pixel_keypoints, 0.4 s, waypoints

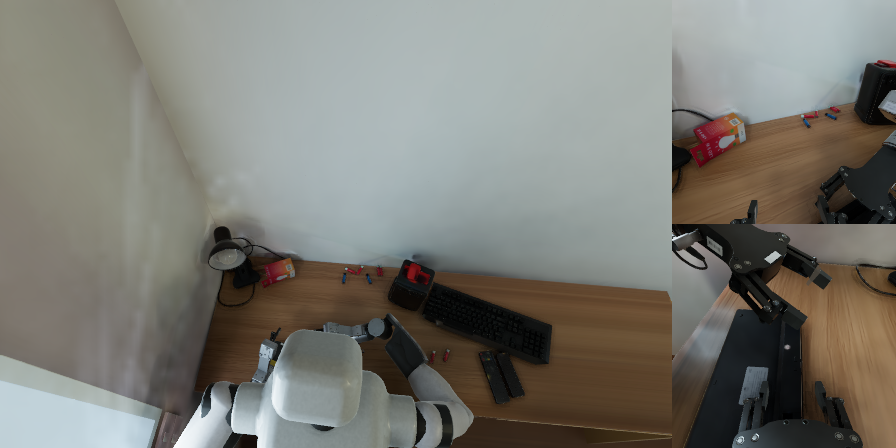R -81 424 1314, -87 32 37, -8 -84 54, 53. L -159 377 1252, 35 -51 79, 92 35 -19, 70. Camera 1362, 3 -54 -84

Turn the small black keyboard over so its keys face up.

R507670506478693508477667504 L436709500465675500441659500
